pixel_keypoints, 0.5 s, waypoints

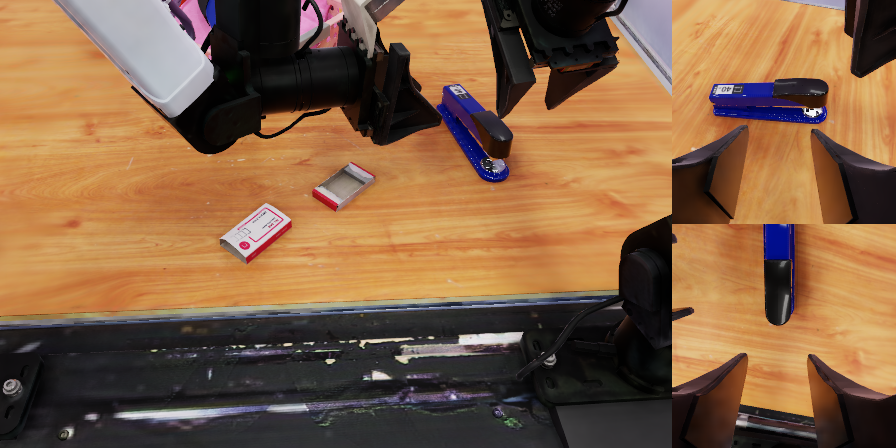R 191 -128 551, -13 26 96, 96 -19 19, 49. L 92 -134 592, 94 -17 31, 34 68 -65, 49. Camera 437, 0 -68 -74

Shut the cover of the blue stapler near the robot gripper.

R768176465660301472728283474 L480331500600342497570288502
